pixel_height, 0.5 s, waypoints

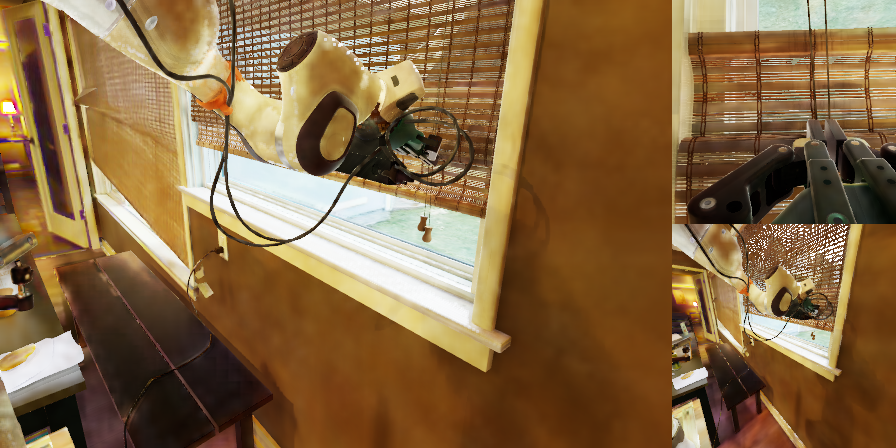R 178 109 741, 68 47 57, -64 -2 77, 5. Camera 636, 1 31 95, 100 -2 0

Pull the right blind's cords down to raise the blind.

R420239369497500503495
